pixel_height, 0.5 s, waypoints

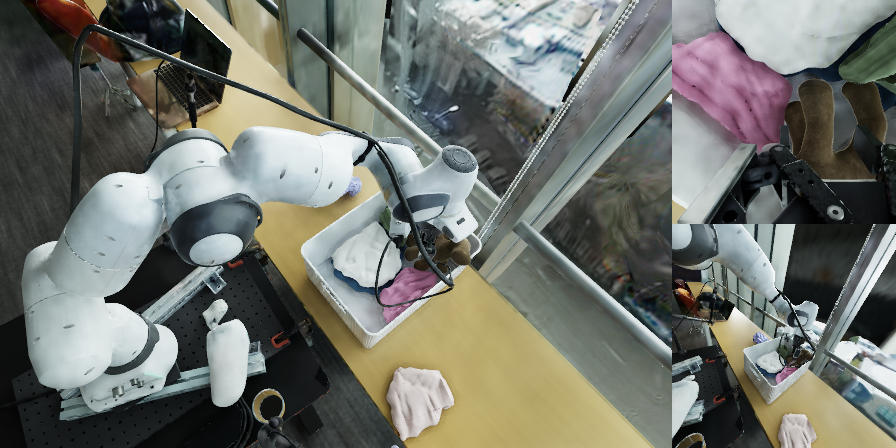R 226 901 466, 0 100 -1, 16 1 99, 58. Camera 1033, 0 86 51, 100 0 0

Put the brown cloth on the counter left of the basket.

R419254082500500500499
